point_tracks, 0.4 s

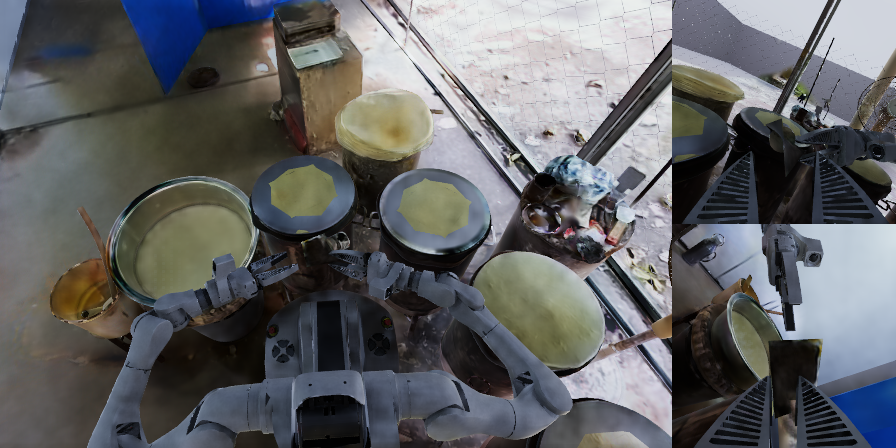R -5 107 1147, -90 -22 37, 1 -87 -49, 28. L -142 112 1110, 85 -35 39, 51 37 -78, 68. Camera 1504, -2 -56 -83
0: (371.1, 269.2, 1.103)
1: (334.2, 265.4, 1.159)
2: (334.2, 252.4, 1.136)
10: (249.7, 278.3, 1.063)
11: (294.2, 268.8, 1.076)
12: (282.1, 255.5, 1.144)

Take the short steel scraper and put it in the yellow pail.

0: (371.0, 269.2, 1.102)
1: (334.1, 262.2, 1.152)
2: (334.1, 255.7, 1.141)
10: (261.0, 273.4, 1.078)
11: (304.1, 262.5, 1.093)
12: (292.6, 252.1, 1.157)
